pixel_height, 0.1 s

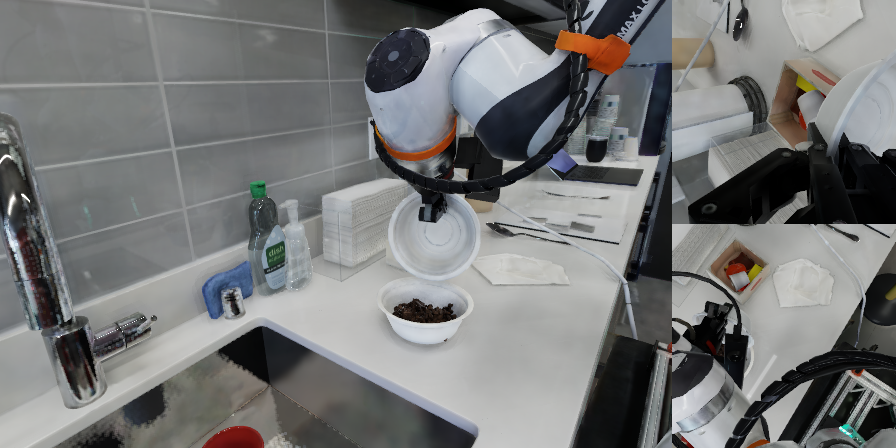R 174 194 648, 34 64 69, -27 77 -58, 7. Camera 385, -1 32 95, 100 5 0

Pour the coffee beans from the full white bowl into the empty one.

R443205182473499513501
